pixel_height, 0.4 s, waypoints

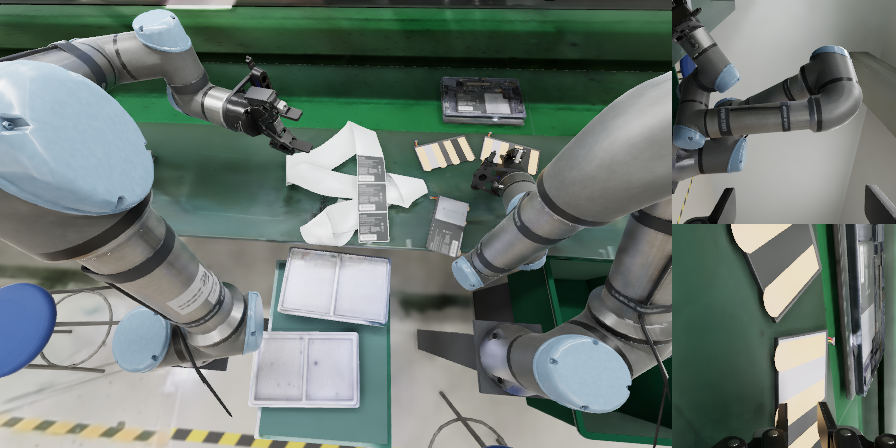R 463 718 446, 27 57 77, 19 -82 54, 23. L -71 430 336, 89 -11 -43, -10 -99 5, 87. Camera 753, -3 94 34, 100 4 0

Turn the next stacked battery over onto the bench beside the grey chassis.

R515157110500500500541 L307134323500500500501
